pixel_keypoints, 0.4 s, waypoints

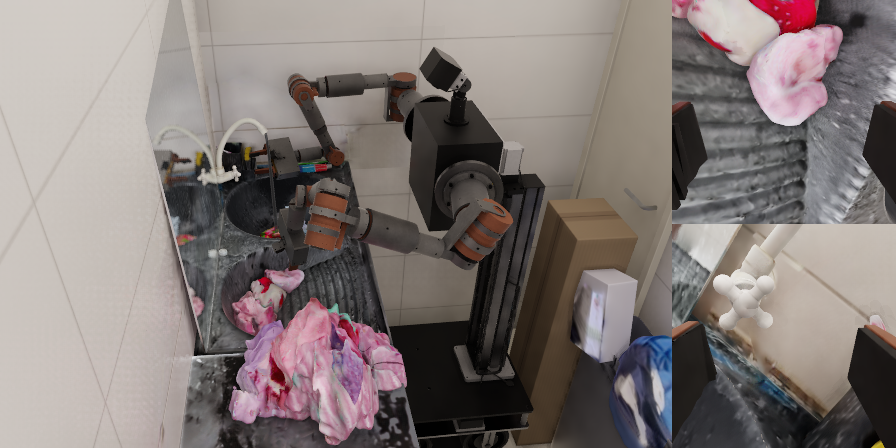R -288 -219 2115, -91 20 -36, -31 -90 31, 61. L -138 97 1756, -16 60 79, -33 -78 53, 69. Camera 1103, 0 -83 -56

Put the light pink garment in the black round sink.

R452401500423426499417393501 L458551536449562535458598540
